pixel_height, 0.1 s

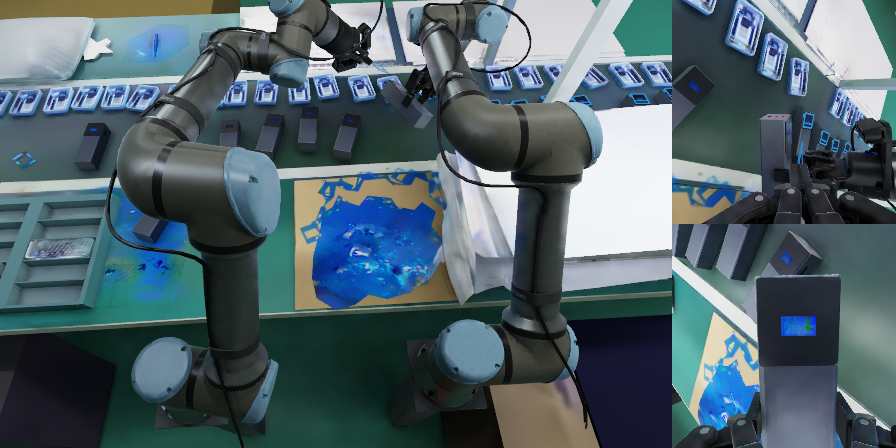R 213 834 902, -48 82 -31, 69 57 44, 56. L 76 688 906, 57 73 38, 61 -69 39, 2. Camera 1010, 0 86 52, 100 0 0

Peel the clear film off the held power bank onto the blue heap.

R412105176500500500460 L367065311500502500498
